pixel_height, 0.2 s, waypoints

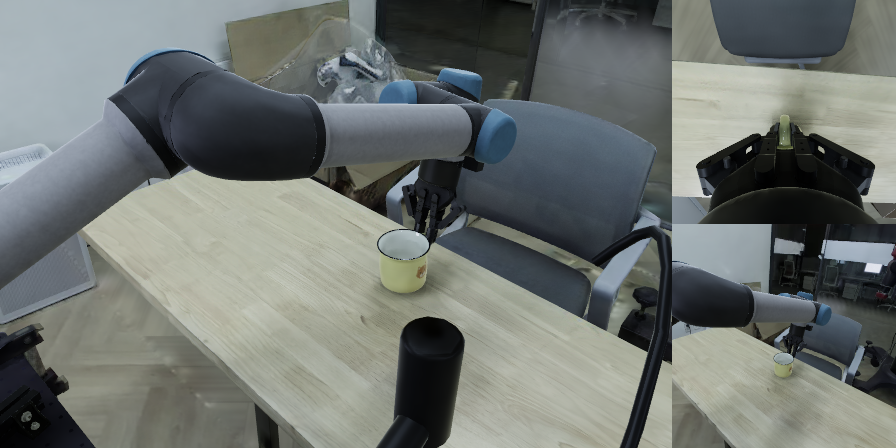R 169 611 924, -15 97 -17, 74 0 -68, 15. Camera 689, 0 54 84, 100 0 0

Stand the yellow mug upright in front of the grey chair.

R425235075499500501485
